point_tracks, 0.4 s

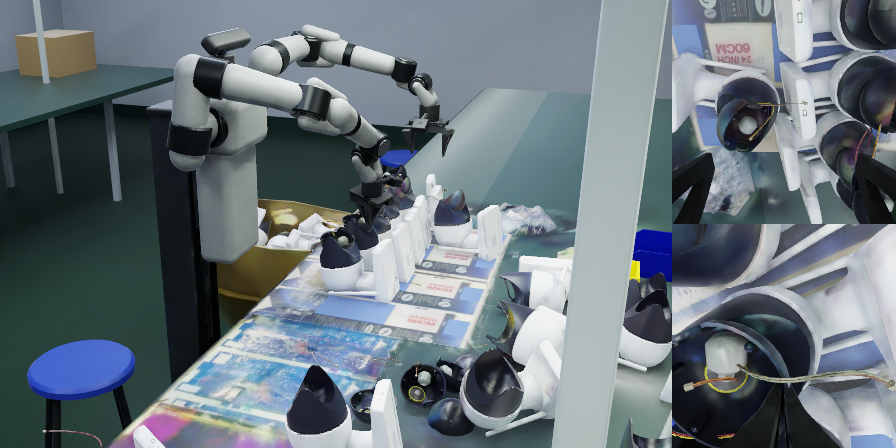R 91 -7 2103, -2 84 54, 73 38 -56, 2. L 261 -207 2216, 0 94 34, -93 -12 35, 88. Camera 869, 0 -94 -34
0: (371.9, 182.7, 2.039)
1: (366.8, 220.0, 2.110)
2: (373.1, 223.1, 2.097)
10: (429.5, 109.2, 2.175)
11: (409.5, 149.4, 2.235)
12: (446.6, 152.9, 2.197)

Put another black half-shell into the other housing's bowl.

0: (370.5, 185.7, 2.041)
1: (365.7, 222.9, 2.112)
2: (371.4, 225.7, 2.101)
10: (429.5, 109.2, 2.175)
11: (409.4, 149.3, 2.235)
12: (446.9, 152.8, 2.197)
